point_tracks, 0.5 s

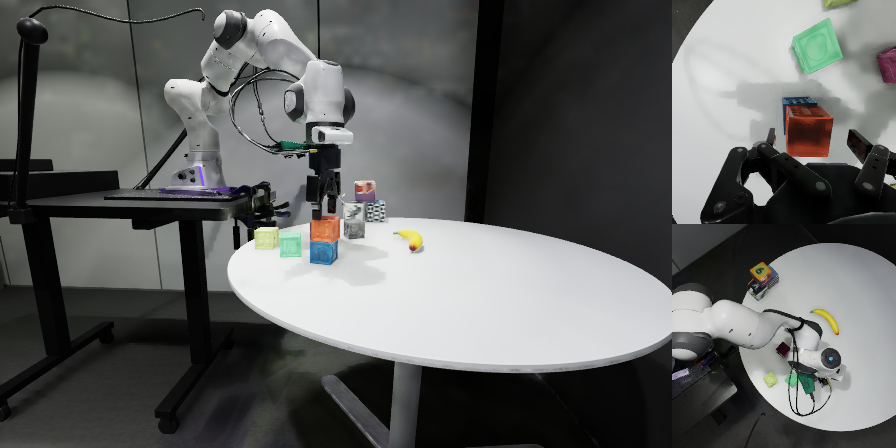R -27 -16 762, -1 97 22, 36 -20 91, 84. Camera 245, 0 -98 -20
0: (325.0, 166.6, 0.735)
1: (315.6, 221.4, 0.715)
2: (332.7, 213.5, 0.809)

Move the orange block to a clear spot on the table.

0: (325.2, 177.0, 0.739)
1: (316.5, 231.7, 0.715)
2: (333.5, 223.2, 0.810)
